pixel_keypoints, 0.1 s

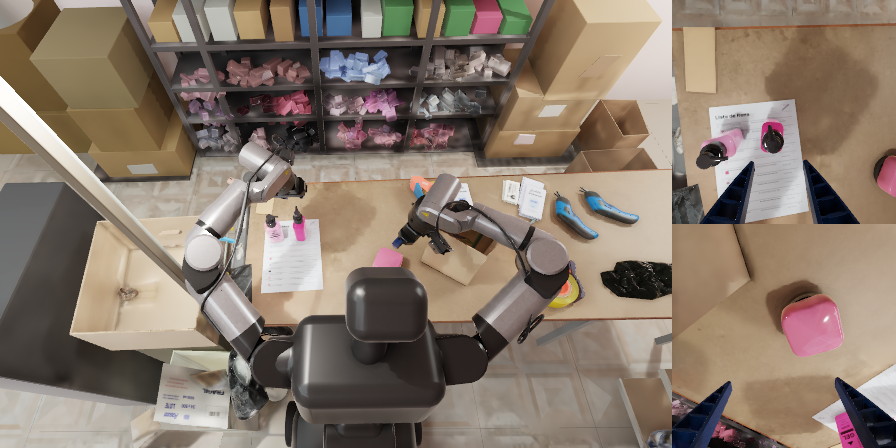R 219 40 1154, -11 37 92, -69 64 -33, 91. L -137 -86 1162, 11 19 98, 99 -3 -11, 42. Camera 1209, -2 -51 -86

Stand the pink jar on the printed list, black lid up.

R571517534568518533552561522 L448444500468460500447461500
